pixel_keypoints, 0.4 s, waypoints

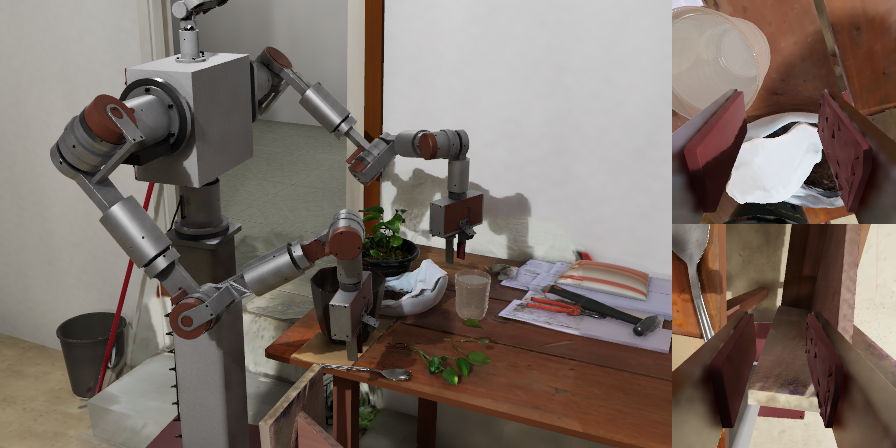R 41 274 1684, 6 92 40, -33 39 -86, 24. L 303 82 1991, 2 94 34, -77 23 -60, 34. Camera 940, 0 -94 -34

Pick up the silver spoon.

R535635565536699558532711562 L620483500610554499626545502
